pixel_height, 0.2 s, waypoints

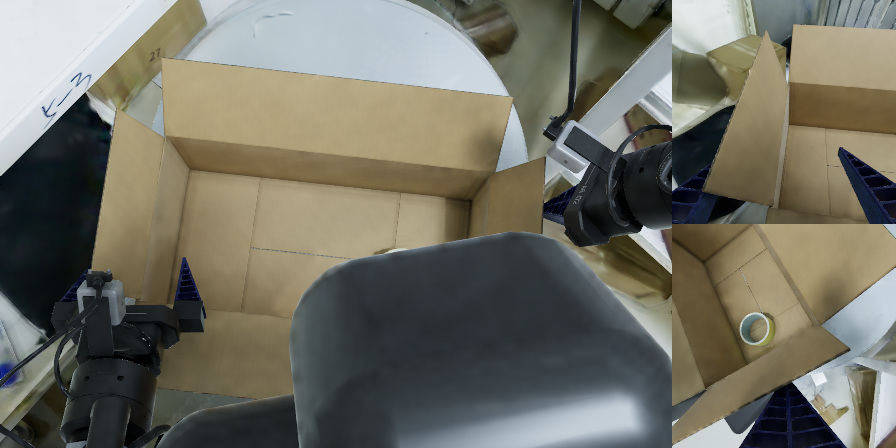R 252 954 206, -55 83 7, 51 27 82, 0. L -235 944 136, -1 47 88, 100 0 1, 103. Camera 1196, 0 98 19, 100 0 0

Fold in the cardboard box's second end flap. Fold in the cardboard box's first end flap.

R531207249504496499500 L152266255498501499500
